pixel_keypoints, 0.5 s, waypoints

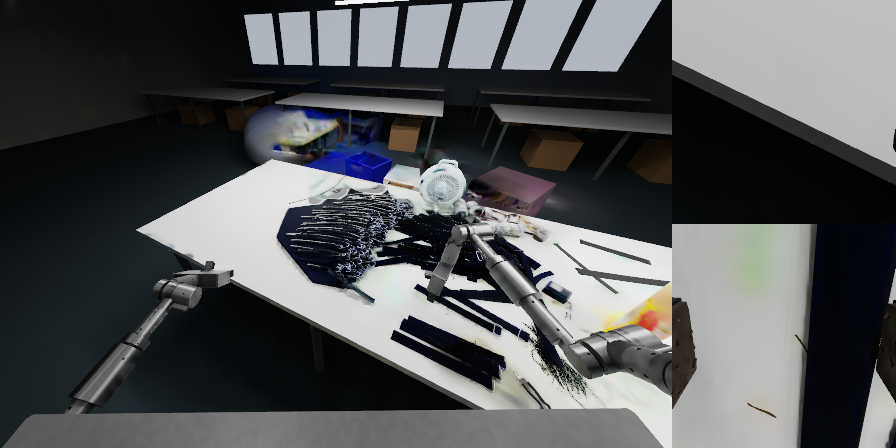R 376 265 877, 0 80 60, 62 -47 62, 61. L -449 193 889, 0 7 100, 100 0 0, 78. Base. Camera 801, 0 -79 -61

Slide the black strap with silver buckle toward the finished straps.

R601565553590604555597588543 L368581500398574500373574500 B500500500
